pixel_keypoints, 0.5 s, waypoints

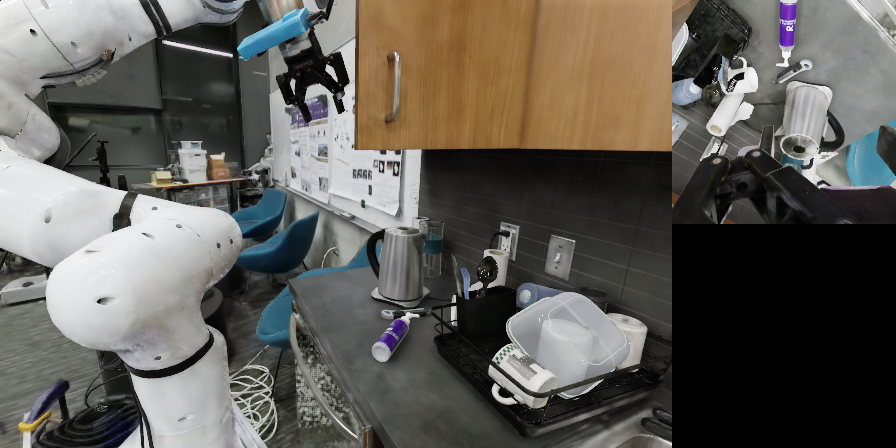R -24 -220 663, 34 83 44, -85 7 52, 77. Camera 519, -1 -97 -24

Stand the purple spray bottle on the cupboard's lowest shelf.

R516382754550442687519460678
